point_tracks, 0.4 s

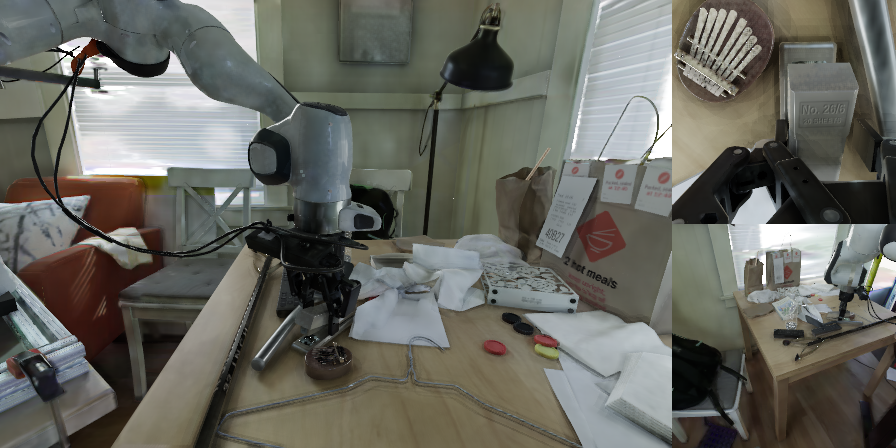R -26 166 551, -3 96 28, -79 -19 58, 53. Camera 327, 1 -96 -27
0: (321.5, 256.2, 0.518)
1: (337.6, 330.6, 0.531)
2: (304.6, 314.9, 0.572)

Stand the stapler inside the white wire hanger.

0: (323.9, 261.1, 0.518)
1: (341.7, 335.7, 0.528)
2: (307.5, 320.7, 0.570)
